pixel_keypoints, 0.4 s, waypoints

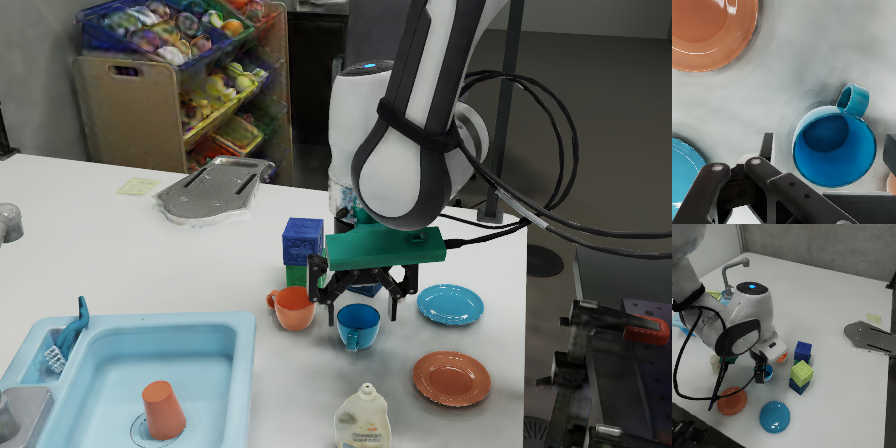R 35 129 840, 0 87 49, -99 7 -12, 81. Camera 569, 0 -87 -50

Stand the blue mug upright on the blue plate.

R524536507557642507488651509
